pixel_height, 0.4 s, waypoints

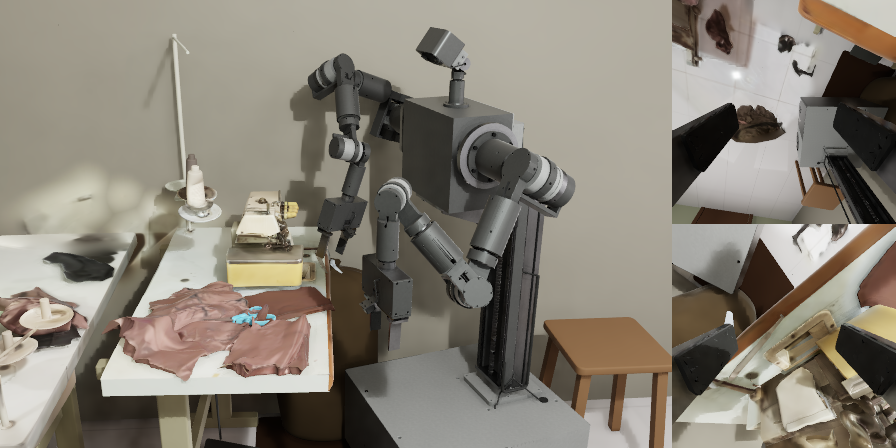R -15 778 1908, -29 96 -4, -57 -20 -79, 86. L 105 758 1383, -1 100 -1, -36 1 93, 86. Camera 845, 0 34 94, 100 0 0

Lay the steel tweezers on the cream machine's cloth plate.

R325252052514552499500 L384334087500500500500
